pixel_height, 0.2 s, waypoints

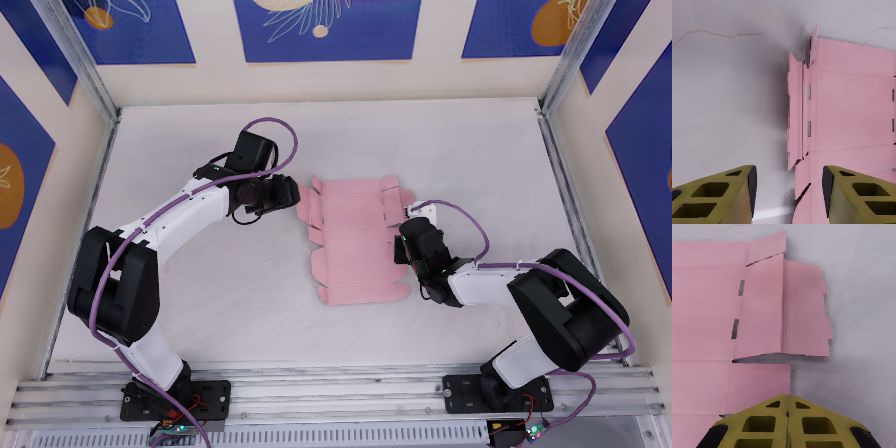R 153 916 514, -7 60 80, 100 3 7, 0. L -120 841 556, 33 84 43, 92 -39 6, 37. Camera 964, -1 86 51, 100 1 0

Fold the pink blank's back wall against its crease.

R413235043500501497500 L284199122500500500501
